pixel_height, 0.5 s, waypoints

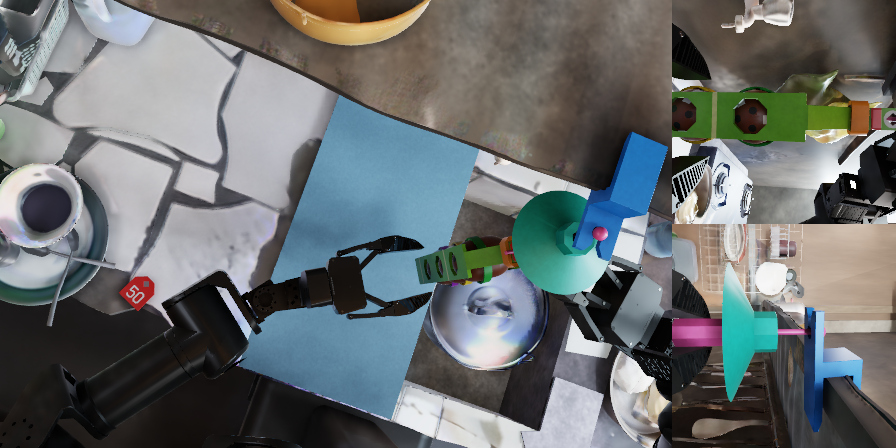R 314 645 64, -80 -25 55, 56 1 83, 22. L 237 890 52, 98 -2 18, 18 -1 -98, 64. Camera 1380, 12 98 13, 99 -12 0

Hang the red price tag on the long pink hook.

R550247735500500500478 L419272491500500500501
